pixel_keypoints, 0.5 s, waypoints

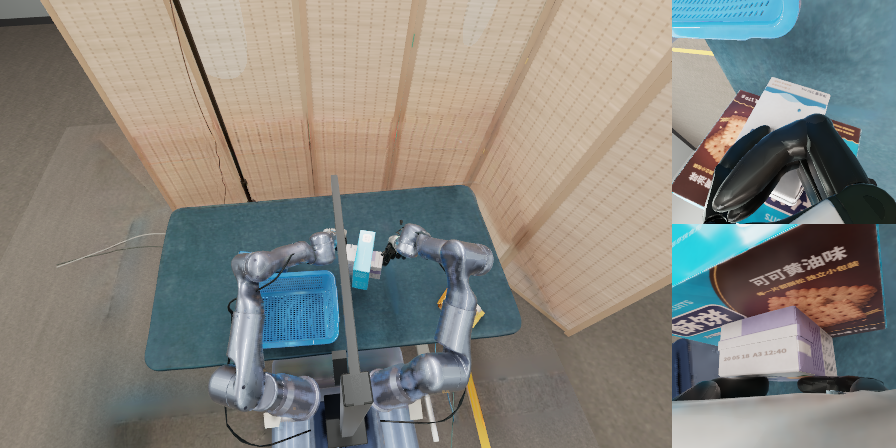R 170 138 1221, -63 64 45, 21 -41 89, 21, tips -17 96 112, -34 118 133, -35 78 86, -47 79 69, -62 78 62. L 26 116 1232, 50 76 42, 14 -55 83, 22, tips 18 96 111, 39 119 131, 37 79 83, 48 81 66, 63 81 57. Camera 1277, -1 -56 -83

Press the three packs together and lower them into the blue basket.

R550537481525571483526564476t500500500 L474523477494557472493566479t500500500
